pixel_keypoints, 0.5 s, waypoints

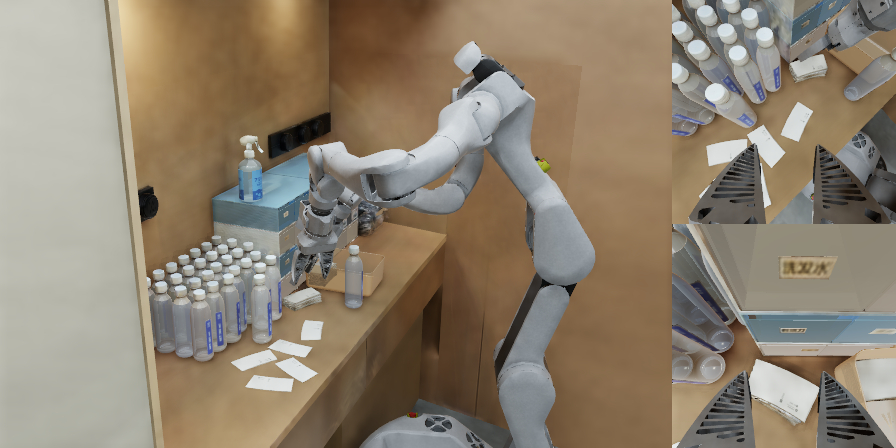R -112 165 2175, -43 76 48, 41 -31 86, 92. L -71 143 1853, -14 76 64, 92 -14 37, 75. Camera 991, 0 -94 -34

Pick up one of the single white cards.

R481535500456587498474566502 L474605566492640560458640581
